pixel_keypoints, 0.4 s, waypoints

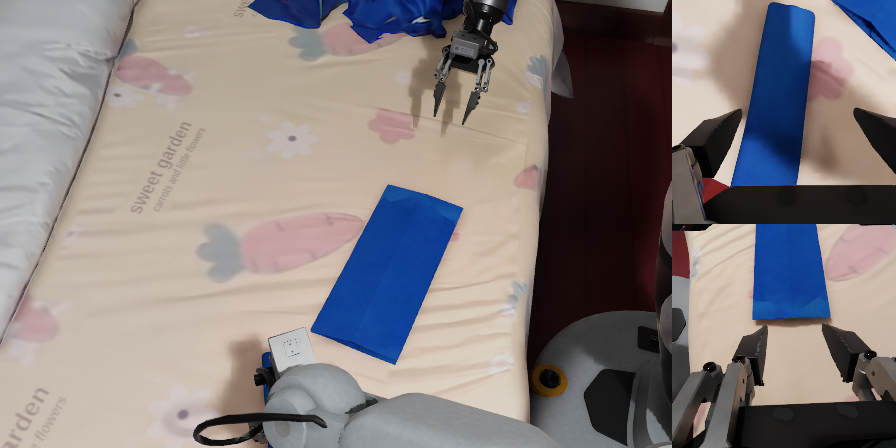R 201 -192 1292, -29 95 12, -92 -31 25, 51. L -43 253 982, -8 24 97, 95 -28 14, 96. Camera 1005, 0 -65 -76

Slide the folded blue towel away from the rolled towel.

R633238500632345501596331499 L463797497505782496416810498
